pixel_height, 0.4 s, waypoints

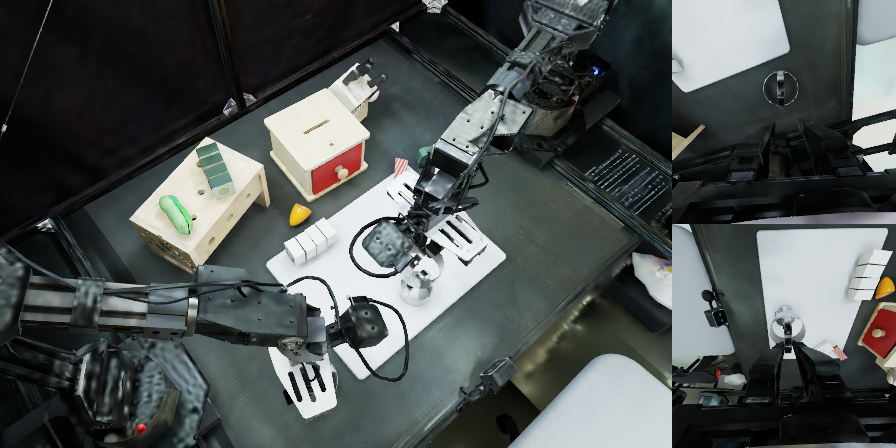R 139 660 349, 0 100 -1, -63 1 78, 11. L -54 707 172, 0 100 -1, 38 0 -93, 32. Camera 833, 0 86 51, 100 0 0

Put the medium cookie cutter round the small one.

R428259144500500500489 L295376126500500500499
